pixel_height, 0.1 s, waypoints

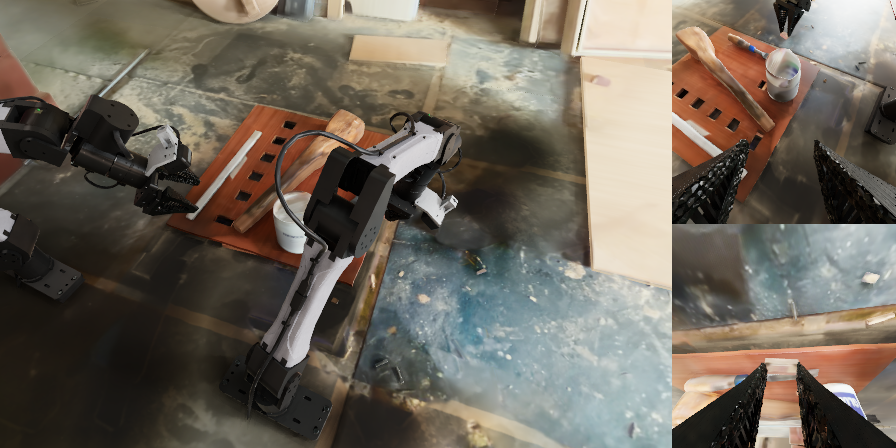R 123 695 559, -21 97 13, -46 2 -89, 33. L -277 569 502, 70 71 11, 15 0 -99, 70. Camera 776, 0 80 60, 100 1 0

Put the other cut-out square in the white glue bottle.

R397198140505456493497 L192194207500501501499
